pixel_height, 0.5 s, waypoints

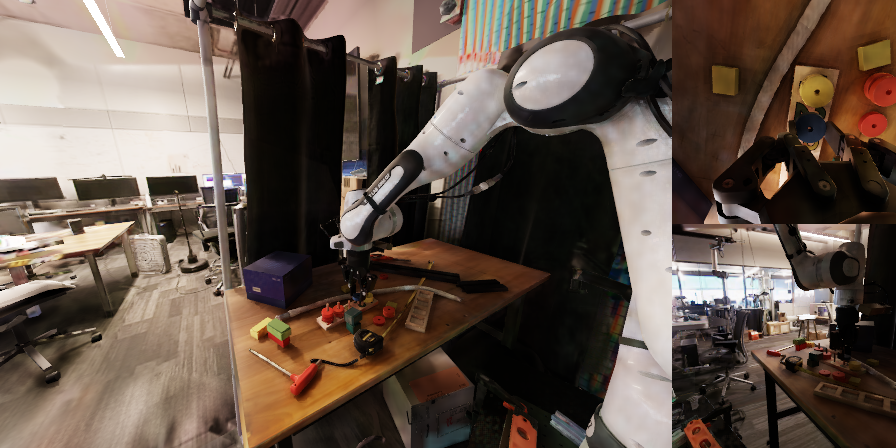R 60 409 662, 0 100 -1, 66 -1 -75, 36. Camera 457, -1 24 97, 100 3 0

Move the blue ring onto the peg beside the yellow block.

R359295048500500500464
